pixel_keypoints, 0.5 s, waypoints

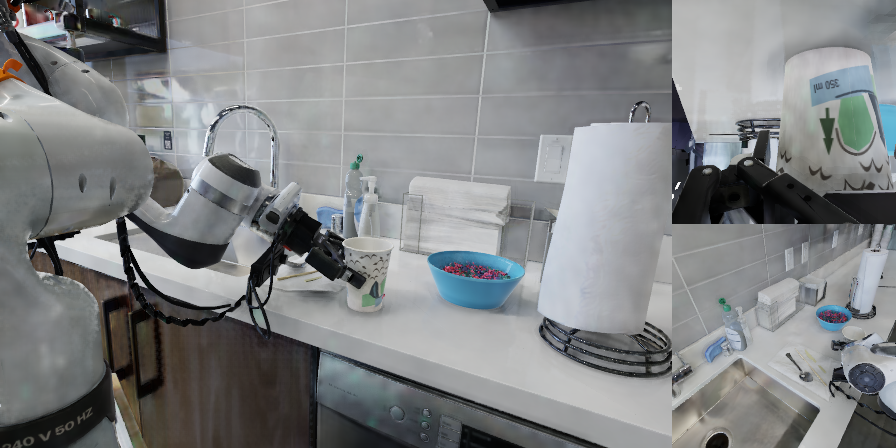R 54 92 685, 84 55 -3, 17 -21 96, 88. Camera 294, 3 -98 -22

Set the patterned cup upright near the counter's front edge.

R473522501526593506532564495
